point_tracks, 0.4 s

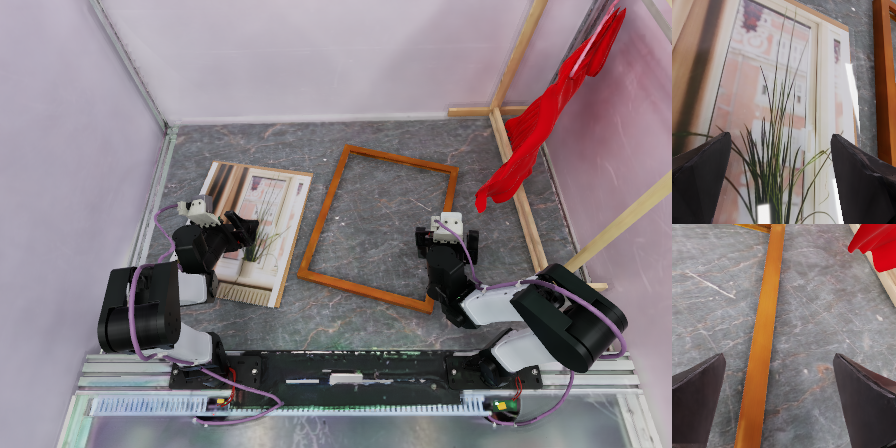R 273 26 982, 26 -73 63, 94 6 -32, 83. L -238 1 1028, 26 -67 70, 88 -13 -46, 76. Camera 952, -3 -50 -87
0: (444.5, 275.4, 0.907)
1: (427.4, 233.6, 0.999)
2: (471.5, 236.4, 0.966)
10: (219.5, 259.0, 0.944)
11: (256.6, 221.9, 1.006)
12: (227.1, 226.8, 1.050)

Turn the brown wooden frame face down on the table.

0: (410.4, 261.0, 0.915)
1: (399.4, 222.3, 1.010)
2: (439.1, 227.6, 0.983)
10: (216.5, 251.4, 0.932)
11: (254.5, 212.8, 0.981)
12: (233.7, 221.6, 1.039)
